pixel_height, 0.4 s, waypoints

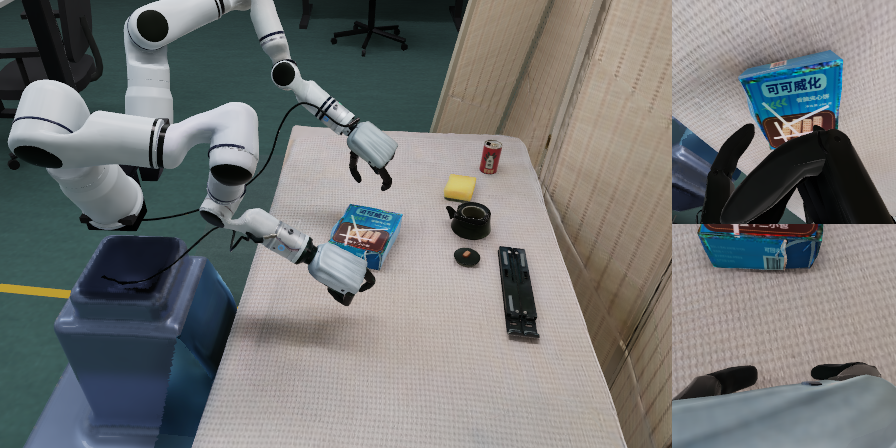R 26 787 796, 17 85 51, 95 -1 -30, 44, tips -12 92 128, -22 129 149, -28 76 93, -40 83 74, -56 82 64. L 85 713 1070, -14 97 -19, 85 1 -53, 56, tips 25 85 130, 39 129 146, 35 79 83, 45 82 66, 66 81 64. Camera 854, 0 62 79, 100 0 0

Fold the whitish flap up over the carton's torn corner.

R348288068500500500506t500500500i500500500l500500500 L373182144500500499505t500500500i500499500
